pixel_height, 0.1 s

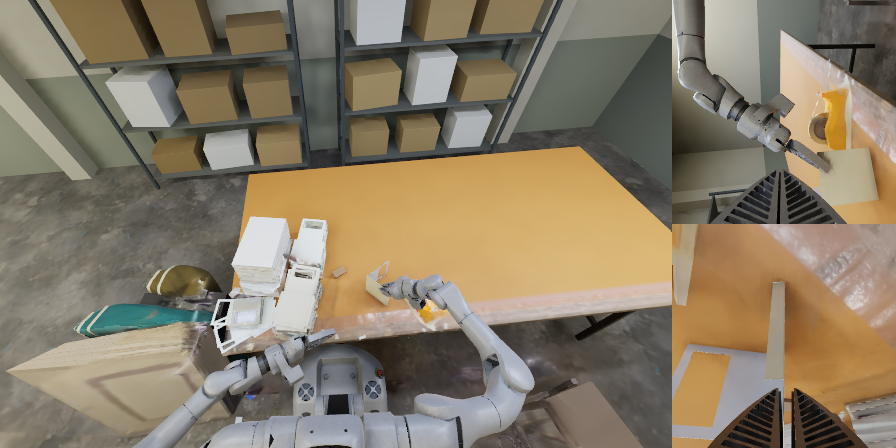R 175 1200 622, -46 78 42, -67 0 -74, 8. L -47 1054 375, 87 14 47, -14 99 -3, 0. Camera 1333, -2 77 64, 100 3 0

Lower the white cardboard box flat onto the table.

R382288135500500500499 L332332279
